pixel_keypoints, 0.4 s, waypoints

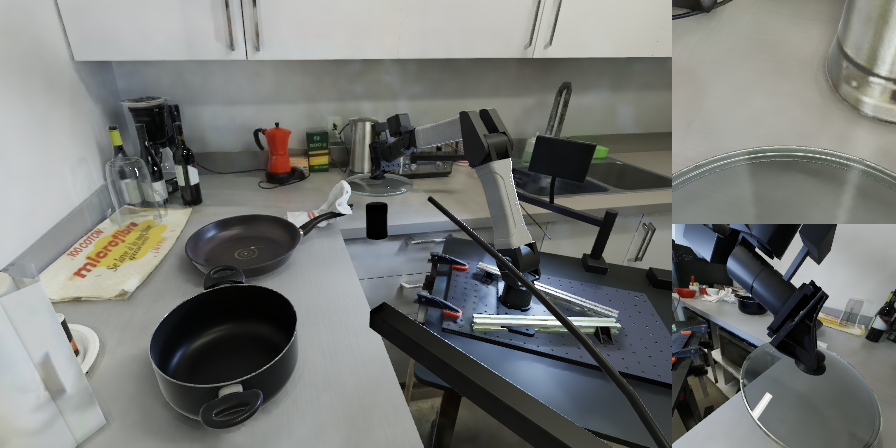R 148 -176 1255, -39 11 91, 89 -21 40, 41. Camera 543, 0 -89 -45

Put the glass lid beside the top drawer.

R554451545535457547539455534
